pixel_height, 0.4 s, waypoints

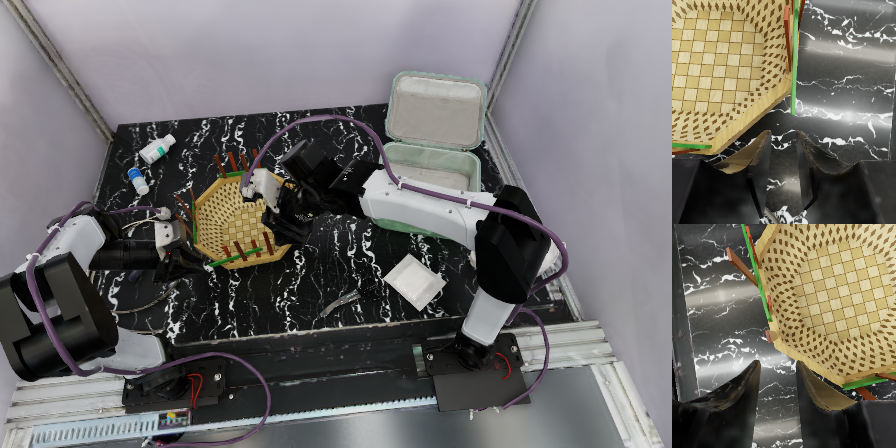R -125 677 404, -75 67 2, 4 1 100, 29. L -303 739 370, 82 50 26, 28 3 -96, 22. Camera 848, -1 85 53, 100 1 0

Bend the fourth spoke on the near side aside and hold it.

R274232178500500502501 L202262119500500490499
